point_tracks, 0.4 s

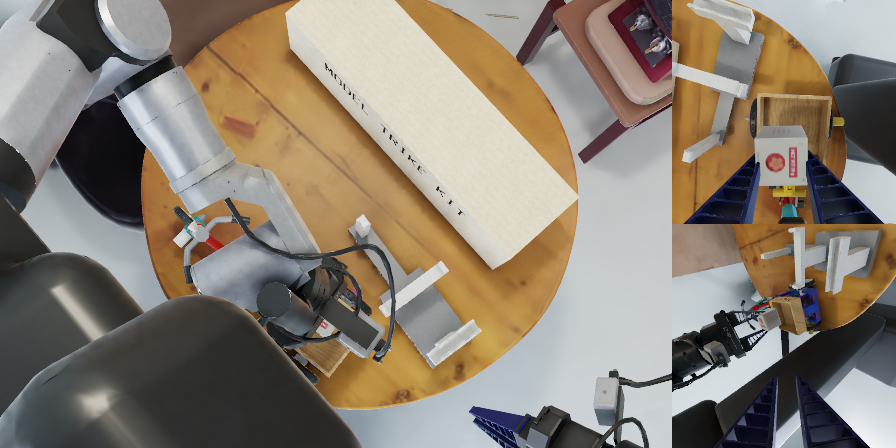R 169 225 1012, -70 -33 64, 31 66 68, 21. L -18 120 1130, 24 32 92, -57 81 -13, 41. Camera 1312, 0 -16 -99
0: (569.9, 468.8, 0.936)
1: (477.1, 407.6, 0.998)
2: (484.0, 425.4, 1.026)
10: (295.9, 293.6, 1.020)
11: (308.7, 335.5, 1.126)
12: (335.7, 296.8, 1.133)

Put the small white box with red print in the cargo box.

0: (570.0, 468.8, 0.936)
1: (477.2, 407.5, 0.998)
2: (484.1, 425.6, 1.026)
10: (300.2, 302.2, 1.021)
11: (313.2, 341.8, 1.127)
12: (338.6, 308.2, 1.134)
